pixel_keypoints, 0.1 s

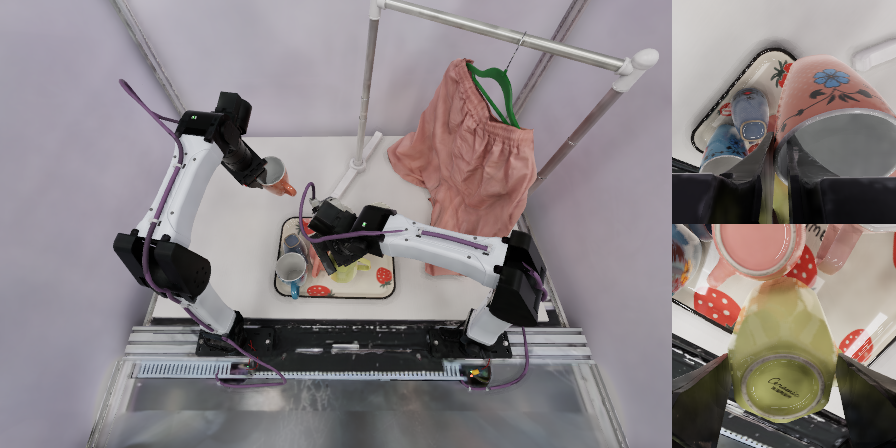R 18 85 764, -20 13 97, 86 -46 24, 77. L -195 -106 759, -2 14 99, 72 -69 11, 7. Camera 856, -3 -49 -87

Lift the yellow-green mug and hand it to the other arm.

R523541445501553460520537447 L418424486435443487429449489
